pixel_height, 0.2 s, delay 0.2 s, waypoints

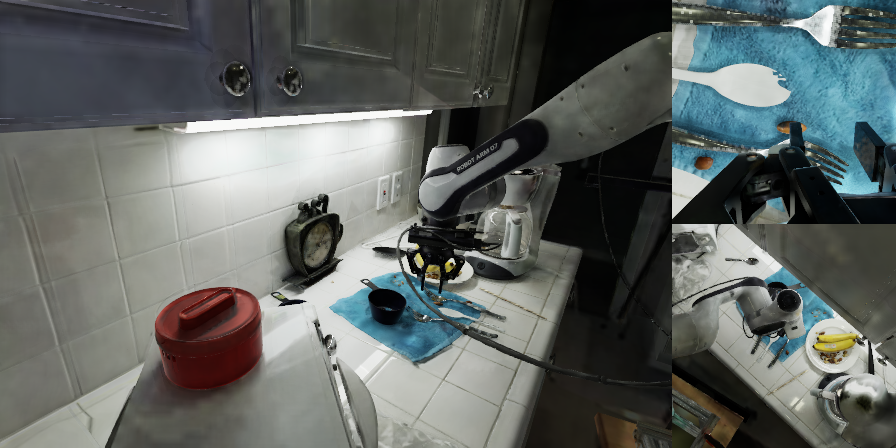R 245 452 797, 0 100 -1, -96 0 29, 35. Camera 506, 1 34 94, 100 -2 0

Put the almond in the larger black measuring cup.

R439290046501499501501
